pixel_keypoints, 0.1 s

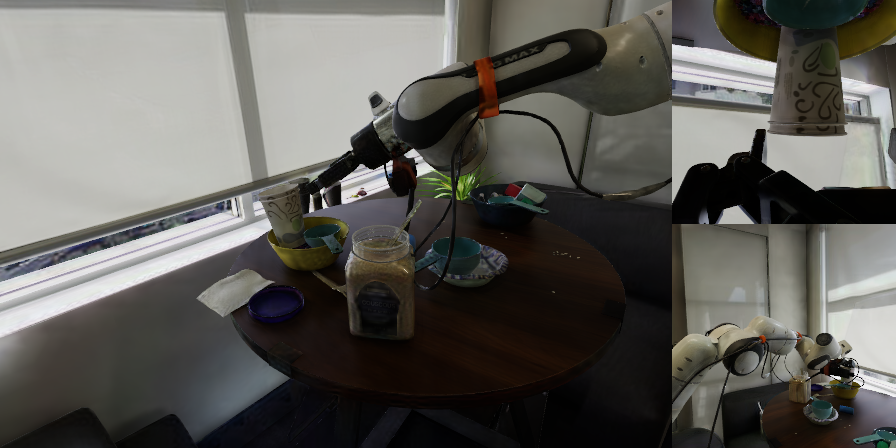R -39 -81 779, -76 45 46, -30 38 -87, 88. Camera 389, -8 -92 -38

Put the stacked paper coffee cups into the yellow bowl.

R527394502489430505470454498
